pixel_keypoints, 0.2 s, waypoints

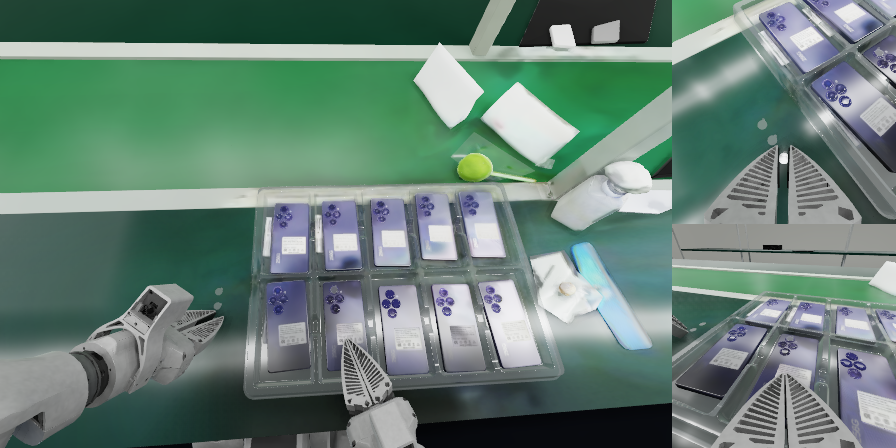R 24 226 541, -32 -52 79, 94 -30 18, 0. L -231 180 555, 16 7 98, 85 49 -17, 11. Camera 611, 5 -41 -91

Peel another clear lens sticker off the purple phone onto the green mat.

R541784502509687503519681503 L331673501383648502373637500
